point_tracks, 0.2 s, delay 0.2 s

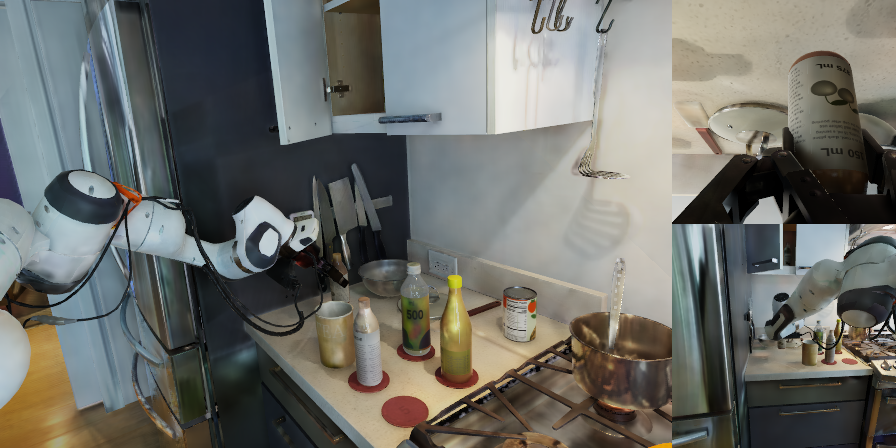R 10 153 1189, 66 58 47, -47 -17 87, 49. Camera 565, -9 -97 -25
0: (309.1, 256.3, 1.132)
1: (345.9, 283.9, 1.159)
2: (333.9, 276.8, 1.219)

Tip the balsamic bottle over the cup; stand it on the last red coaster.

0: (308.8, 255.9, 1.133)
1: (341.7, 281.4, 1.178)
2: (336.7, 278.4, 1.203)
